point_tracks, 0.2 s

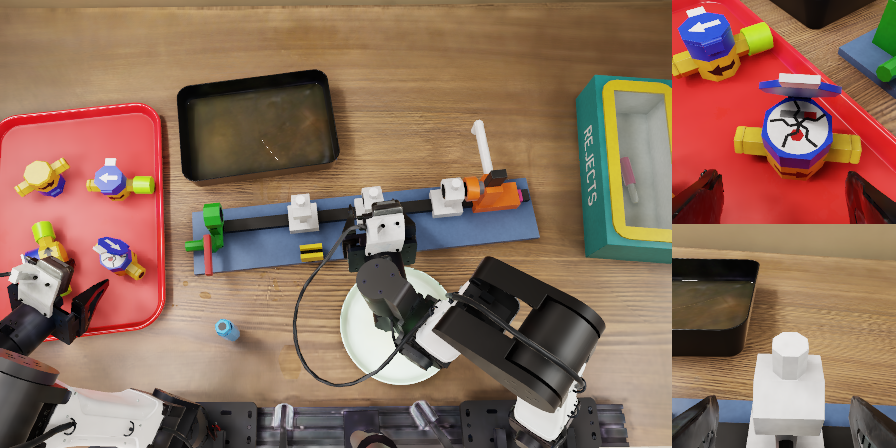R 58 -24 884, -12 -83 55, 99 -13 1, 64. L -379 80 852, 40 -56 72, 89 44 -14, 59. Camera 906, 0 -31 -95
0: (385.3, 276.0, 0.818)
1: (346.1, 212.5, 0.883)
2: (399.3, 205.5, 0.884)
10: (22.4, 332.9, 0.765)
11: (107.4, 289.0, 0.847)
12: (64.6, 265.4, 0.858)

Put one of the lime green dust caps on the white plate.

0: (394.4, 292.0, 0.777)
1: (350.8, 224.2, 0.840)
2: (406.7, 216.3, 0.843)
10: (28.1, 332.0, 0.758)
11: (111.3, 284.9, 0.839)
12: (69.2, 270.1, 0.859)
